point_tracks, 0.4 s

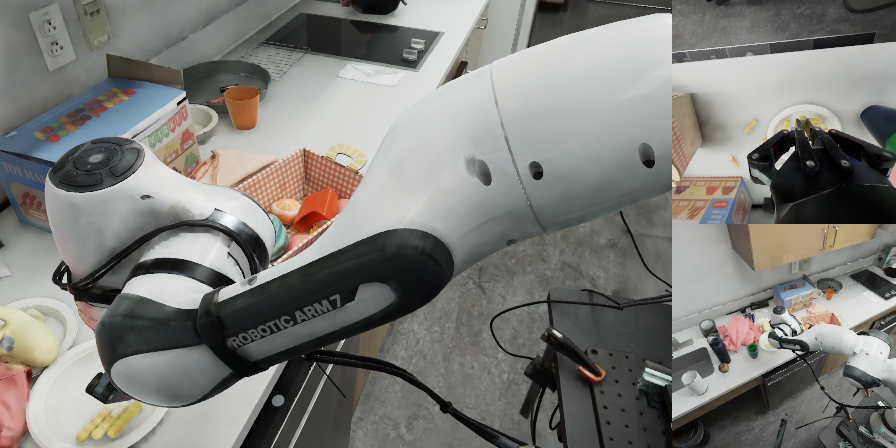R -229 192 636, -15 69 71, -44 59 -68, 11. Camera 819, 0 -76 -65
0: (134.0, 328.1, 0.551)
1: (154.8, 372.9, 0.646)
2: (137.1, 393.7, 0.625)

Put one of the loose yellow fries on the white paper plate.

0: (101.2, 308.6, 0.594)
1: (119.3, 359.1, 0.683)
2: (108.3, 371.2, 0.669)
